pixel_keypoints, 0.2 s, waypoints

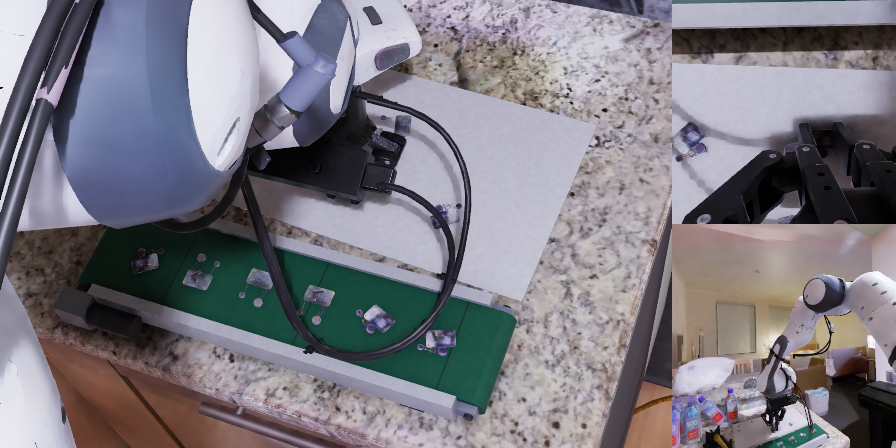R 8 -36 1029, 16 52 84, -91 -24 32, 21. Camera 863, -16 -52 -84

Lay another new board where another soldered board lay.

R487326497518447501498440494
